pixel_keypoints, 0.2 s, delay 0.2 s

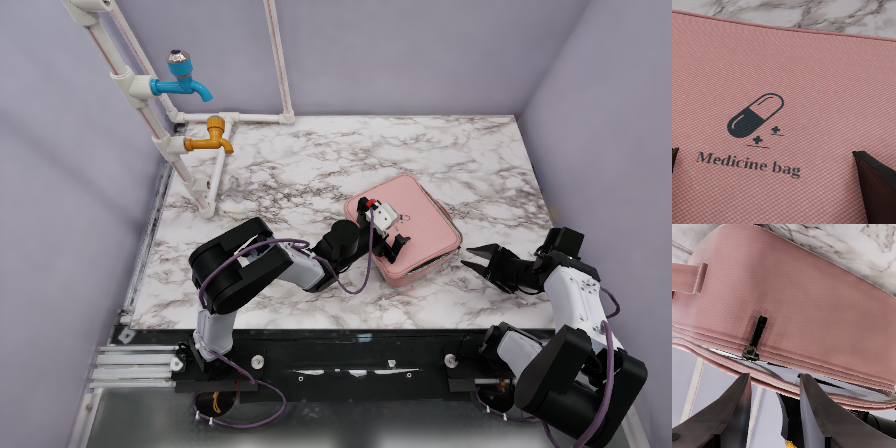R 319 82 821, -42 -4 91, -47 86 -18, 29. L 143 4 847, 80 -48 35, 59 70 -39, 89. Camera 852, 0 -49 -87

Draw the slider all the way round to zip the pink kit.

R672555521633531520624561517 L519544509570533518542487517
